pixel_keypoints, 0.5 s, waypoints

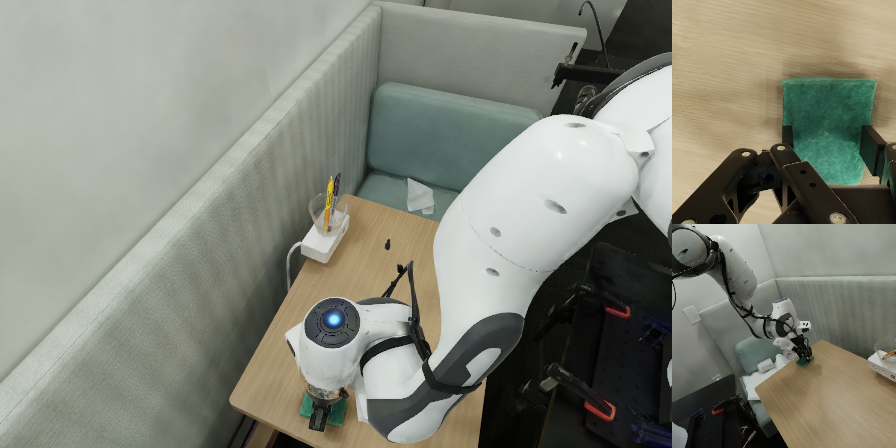R -23 348 730, -5 66 75, -20 73 -65, 51. Camera 796, 5 -66 -75

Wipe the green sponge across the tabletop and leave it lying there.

R490736503490754485486778520
